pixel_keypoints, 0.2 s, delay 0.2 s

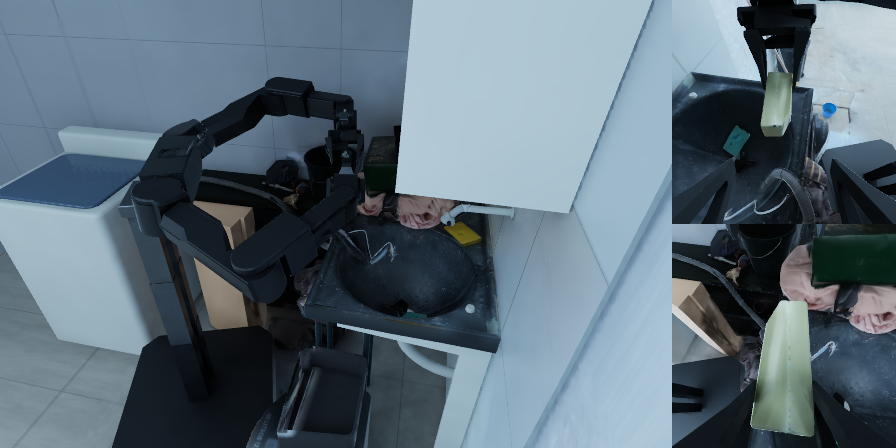R 29 -82 1148, 3 6 100, 100 2 -3, 39. L 26 -196 1238, -2 90 -43, -100 0 5, 74. Camera 826, 0 -83 -56

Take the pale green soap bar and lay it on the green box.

R511440504501449503516449505 L511364493492411494526412494
